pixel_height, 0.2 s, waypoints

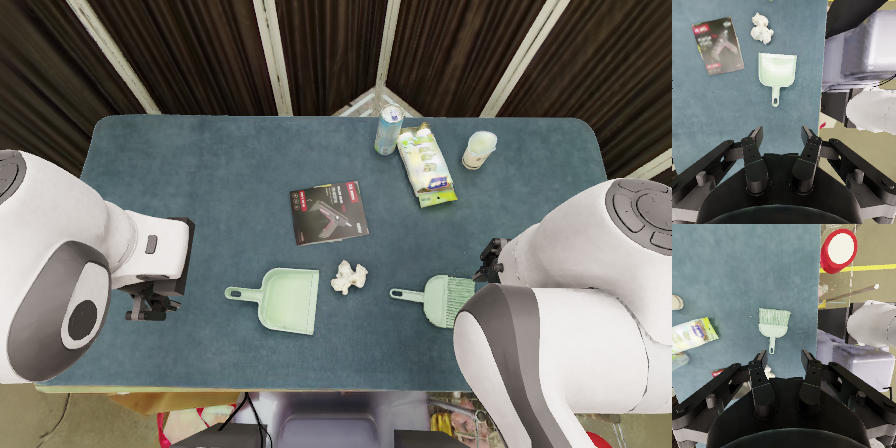R 233 567 102, 0 100 0, -6 0 -100, 53. L -251 562 124, 3 100 0, -1 0 -100, 60. Camera 838, 0 93 37, 100 0 0

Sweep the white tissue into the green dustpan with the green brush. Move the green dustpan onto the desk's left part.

R458291215500497500499 L193281221502499502501
